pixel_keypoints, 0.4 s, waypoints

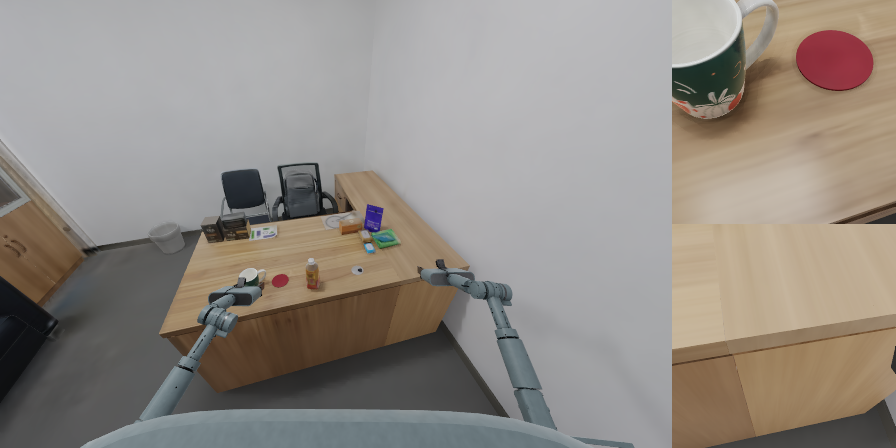R 408 198 923, 0 2 100, 100 -3 0, 88. L -363 266 918, 3 2 100, 100 0 -3, 88. Base. Camera 908, 0 -81 -58

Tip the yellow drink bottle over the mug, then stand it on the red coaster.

R608577500 L437601497463589485439582504 B500500500
